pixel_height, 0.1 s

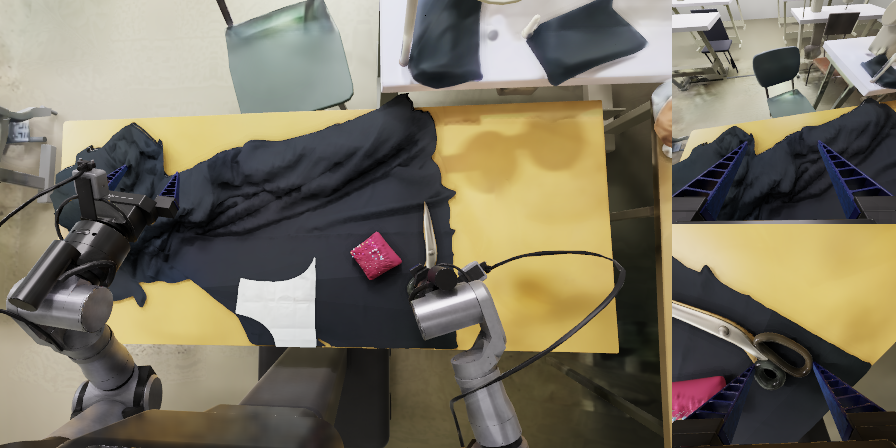R 131 959 -93, 6 100 4, 54 1 -84, 84. L -416 717 148, 13 56 82, 99 -1 -14, 103. Camera 986, -9 99 7, 100 9 0

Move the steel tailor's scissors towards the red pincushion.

R430293026500500500466
